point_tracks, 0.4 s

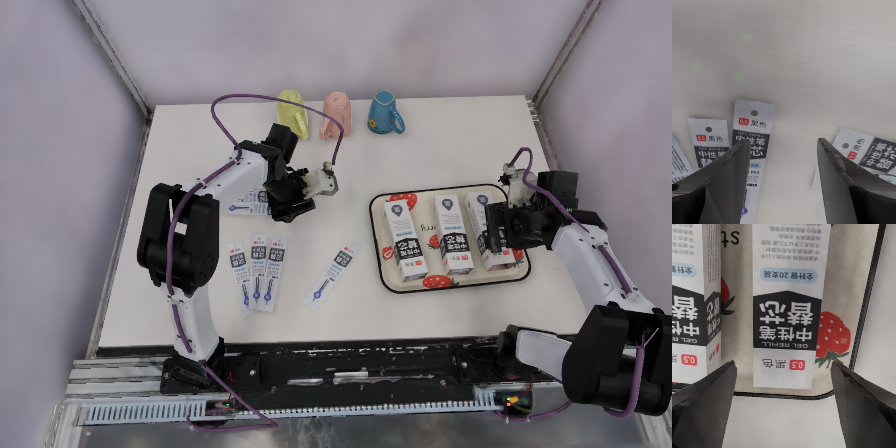R 373 35 897, -8 -1 100, 98 -16 7, 73. L -115 -36 980, 31 33 89, 18 90 -40, 48. Camera 907, -1 -46 -89
0: (535.3, 243.0, 0.777)
1: (484.5, 243.0, 0.893)
2: (524.4, 236.3, 0.900)
10: (265.5, 189.0, 0.873)
11: (290.4, 221.9, 0.966)
12: (286.5, 196.9, 0.993)

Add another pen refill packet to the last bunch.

0: (535.3, 243.0, 0.777)
1: (484.3, 243.1, 0.893)
2: (524.5, 236.3, 0.900)
10: (259.8, 180.6, 0.890)
11: (284.1, 216.3, 0.979)
12: (285.2, 191.2, 1.007)
